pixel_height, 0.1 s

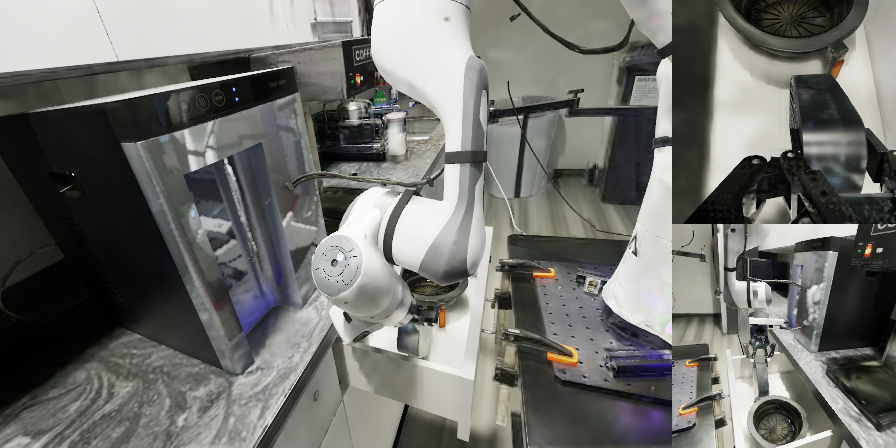R 84 488 491, 33 79 52, 88 -7 -46, 45. Camera 626, -7 46 88, 99 14 0

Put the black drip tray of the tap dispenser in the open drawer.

R410318137501498502520
